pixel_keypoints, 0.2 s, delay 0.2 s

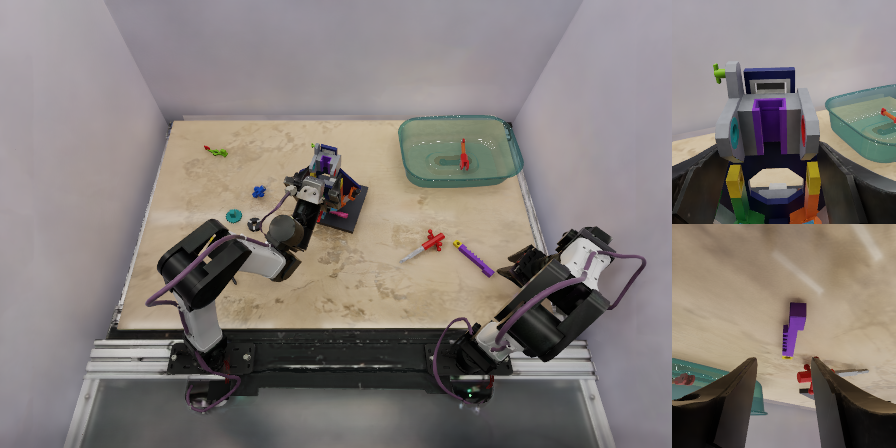R 434 108 948, -13 29 95, -71 64 -29, 46. L -29 -122 908, 32 -93 16, 94 30 -14, 71. Camera 954, 0 -48 -87

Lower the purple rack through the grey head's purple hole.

R700552505675555505659582499 L472493500505431501472417499
